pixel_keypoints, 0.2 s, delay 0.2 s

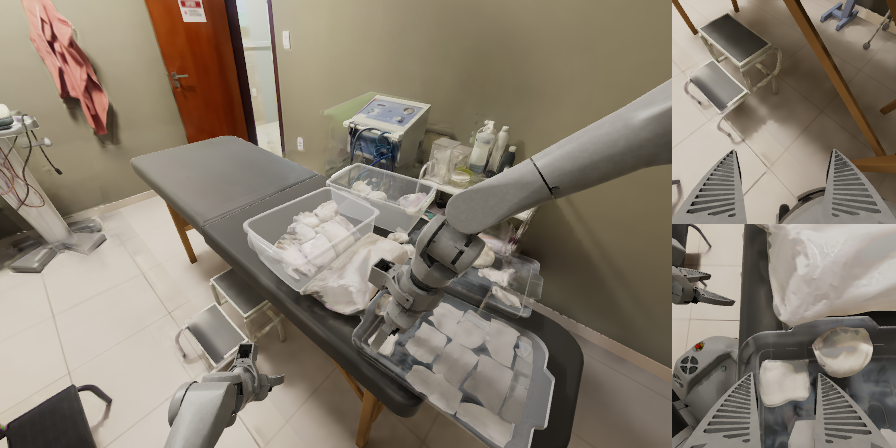R 120 267 656, -16 71 69, 67 -43 60, 78. L -222 458 802, -2 42 91, 100 -1 3, 119. Base. Camera 648, 2 -81 -59

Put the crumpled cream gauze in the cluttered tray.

R568622475540680481562642476 L415737500 B500500500
